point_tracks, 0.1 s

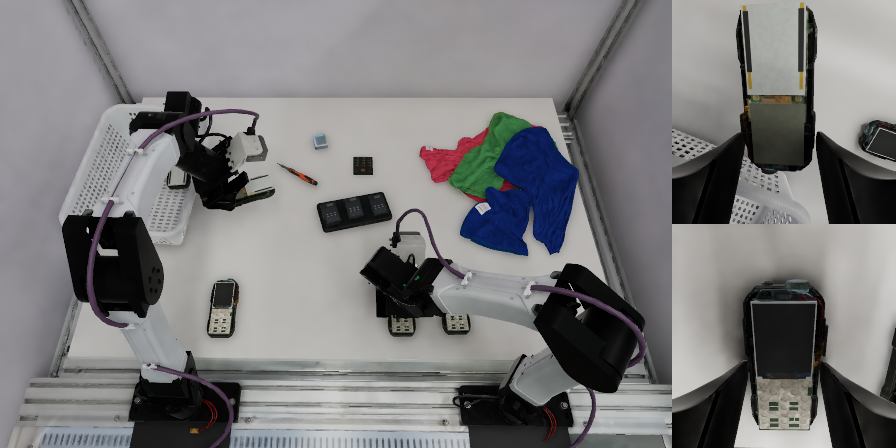R 132 166 997, 2 6 100, 100 -1 -2, 56. L -219 -63 991, 46 27 84, 34 83 -45, 55. Camera 964, -1 -50 -86
0: (408.5, 312.5, 0.877)
1: (382.2, 305.7, 0.998)
2: (419.5, 305.3, 0.996)
10: (185.0, 171.6, 0.890)
11: (232.4, 208.0, 0.974)
12: (223.5, 178.4, 1.008)

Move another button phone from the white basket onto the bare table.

0: (404.1, 306.2, 0.878)
1: (382.4, 298.6, 0.999)
2: (411.9, 298.5, 0.998)
10: (215.8, 186.5, 0.900)
11: (261.8, 221.5, 0.976)
12: (262.5, 194.8, 1.001)
